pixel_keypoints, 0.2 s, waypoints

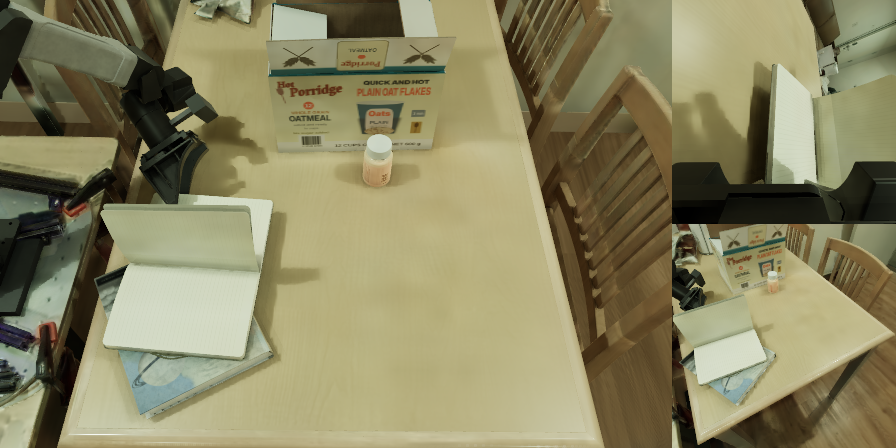R -274 -34 982, 56 83 -2, -3 0 -100, 50. Camera 825, 0 -57 -82

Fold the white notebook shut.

R295370461344460464329456456
